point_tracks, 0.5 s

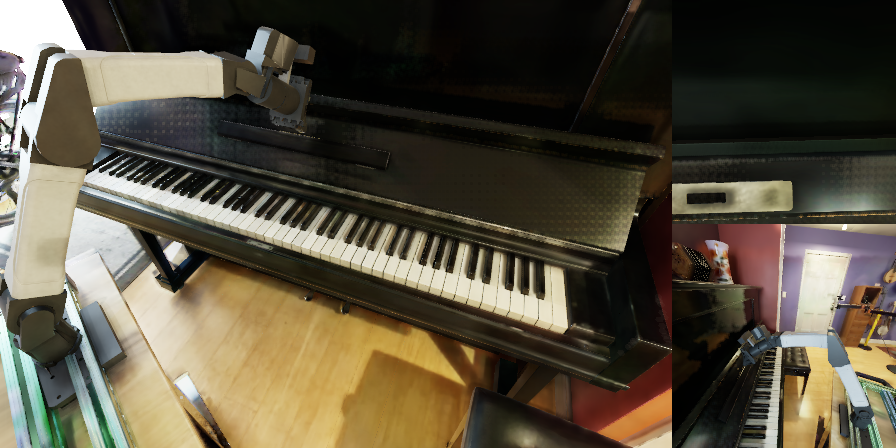R -76 -217 778, 36 -10 93, 91 27 -32, 0. Camera 548, -4 -72 -70
0: (275.6, 119.7, 0.667)
1: (299.3, 128.7, 0.782)
2: (306.9, 130.2, 0.775)

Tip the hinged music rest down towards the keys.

0: (283.7, 125.7, 0.702)
1: (303.8, 134.5, 0.818)
2: (311.2, 135.9, 0.812)
